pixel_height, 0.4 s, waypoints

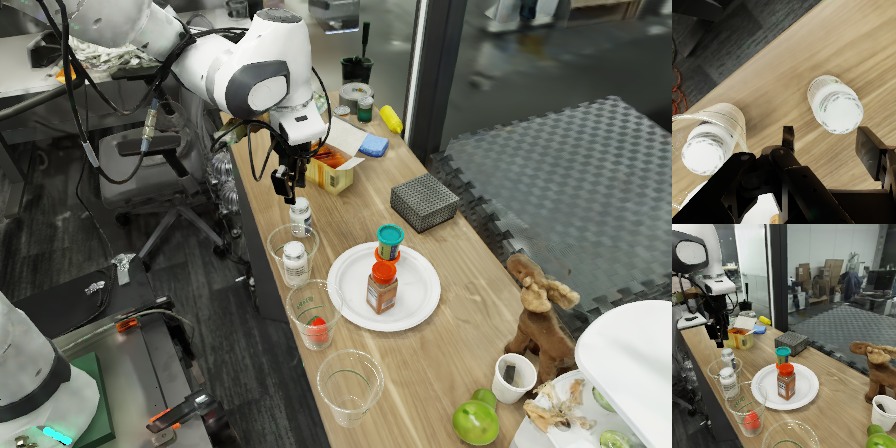R -81 606 703, 0 100 1, 31 -1 95, 45. Camera 742, 0 70 71, 100 0 0

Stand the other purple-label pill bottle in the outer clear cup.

R298188126498504500501
